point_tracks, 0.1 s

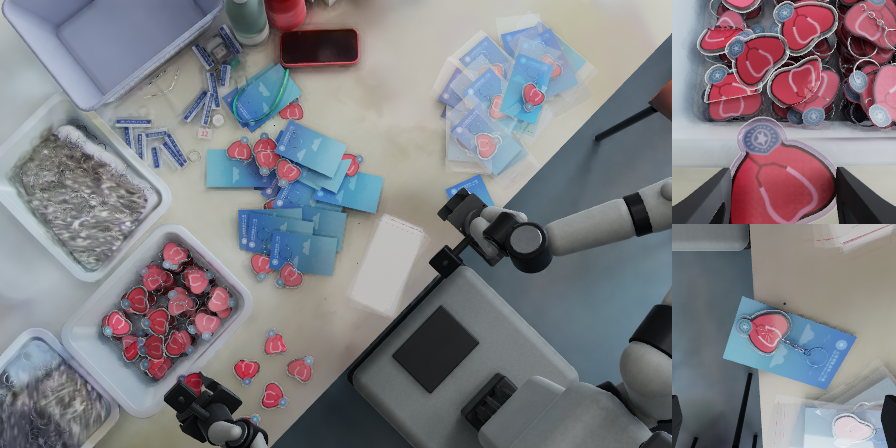R 250 9 1362, 1 7 100, -71 -70 5, 89. L -264 303 1378, -50 -43 75, 69 -72 6, 47. Camera 1536, 0 -7 -100
0: (484.3, 224.5, 1.242)
1: (493.1, 249.8, 1.359)
2: (450.2, 208.4, 1.365)
10: (219.2, 427.2, 1.288)
11: (207.1, 373.3, 1.380)
12: (181.8, 399.4, 1.376)

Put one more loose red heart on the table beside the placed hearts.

0: (484.3, 224.5, 1.242)
1: (493.2, 250.0, 1.359)
2: (450.1, 208.3, 1.365)
10: (237.0, 450.1, 1.323)
11: (224.7, 397.5, 1.416)
12: (203.0, 418.4, 1.413)
